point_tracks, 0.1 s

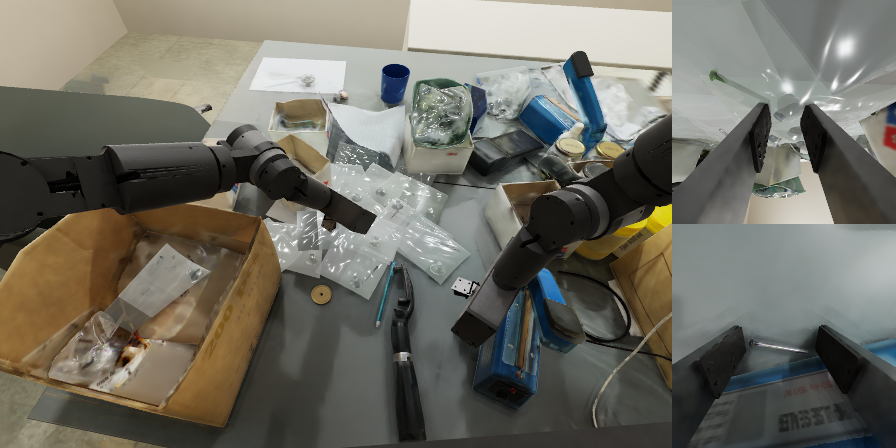R 246 173 582, 3 60 80, 65 -62 44, 62. L 35 -29 711, 37 10 92, -78 -50 37, 23. Base. Head -3 54. Camera 585, 0 -59 -81
0: (495.7, 290.6, 0.485)
1: (460.5, 336.5, 0.564)
2: (481.2, 302.5, 0.600)
10: (331.2, 202.0, 0.600)
11: (344.1, 206.3, 0.719)
12: (359.7, 215.8, 0.703)
base: (0.000, 0.000, 0.000)
head: (-0.059, 0.949)

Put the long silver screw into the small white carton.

0: (496.3, 291.4, 0.486)
1: (462.6, 337.9, 0.563)
2: (482.5, 304.3, 0.599)
10: (331.2, 202.0, 0.600)
11: (348.3, 208.8, 0.714)
12: (355.5, 213.2, 0.707)
head: (-0.058, 0.948)
